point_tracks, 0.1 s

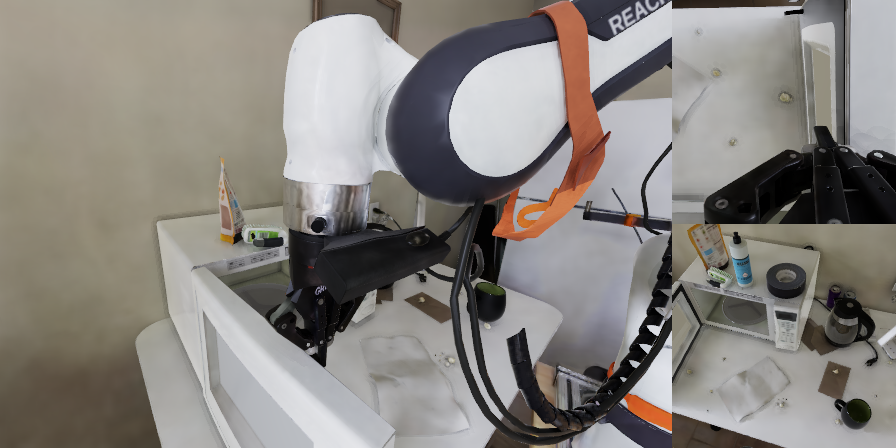R -22 161 339, -5 95 29, -77 15 -62, 0. Camera 544, 4 -96 -28
0: (322.2, 266.7, 0.304)
1: (324.9, 352.7, 0.345)
2: (311.4, 360.0, 0.333)

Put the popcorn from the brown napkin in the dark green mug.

0: (323.7, 266.6, 0.306)
1: (325.9, 352.3, 0.347)
2: (312.6, 359.4, 0.335)
